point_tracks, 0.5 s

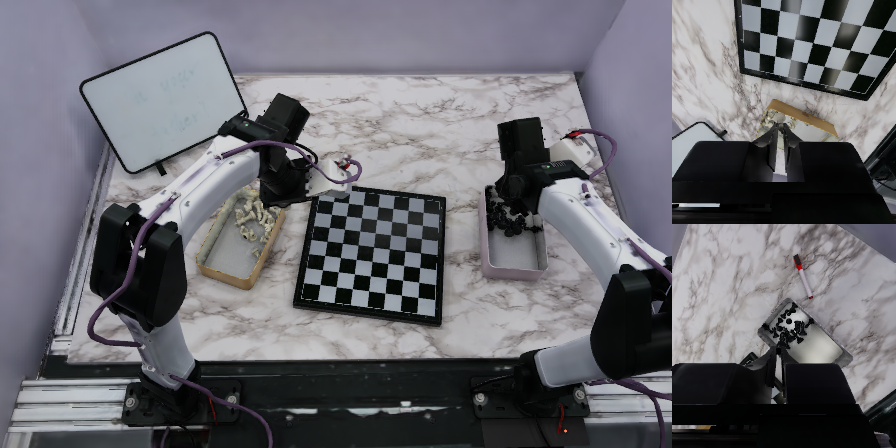R 343 -58 975, 43 -10 90, 61 76 -20, 10. L -93 -42 969, 30 32 90, 4 94 -34, 10. Camera 953, 1 -48 -88
0: (509.4, 196.9, 0.867)
1: (512.0, 187.4, 0.978)
2: (522.9, 199.4, 0.972)
10: (258.8, 176.0, 0.861)
11: (286.3, 209.0, 0.964)
12: (286.3, 194.1, 0.974)

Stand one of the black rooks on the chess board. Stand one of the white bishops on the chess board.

0: (484.9, 227.4, 0.845)
1: (489.7, 218.3, 0.957)
2: (497.4, 226.2, 0.952)
10: (301.2, 178.2, 0.873)
11: (320.9, 211.9, 0.976)
12: (320.2, 202.5, 0.984)
